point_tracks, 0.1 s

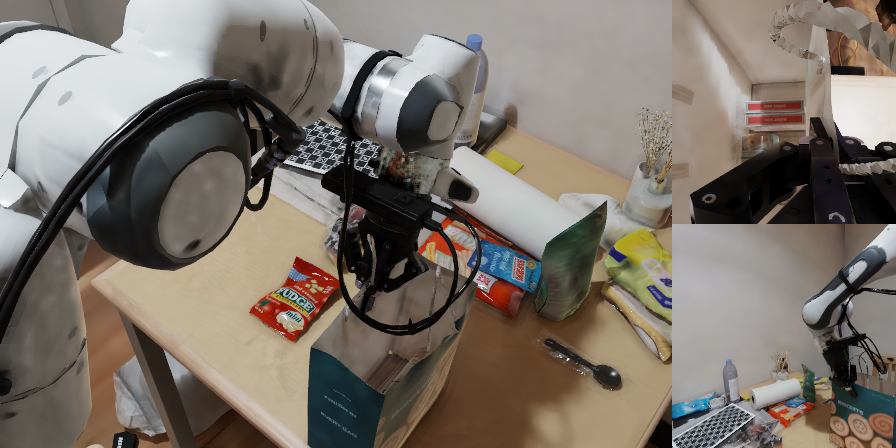R 39 102 914, -28 91 31, -78 -41 47, 4. Camera 971, 0 -70 -72
0: (393.5, 218.8, 0.876)
1: (372.8, 305.3, 0.908)
2: (358.2, 297.0, 0.919)

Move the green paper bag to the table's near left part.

0: (363.5, 179.3, 0.866)
1: (347.9, 269.4, 0.896)
2: (336.1, 263.6, 0.907)
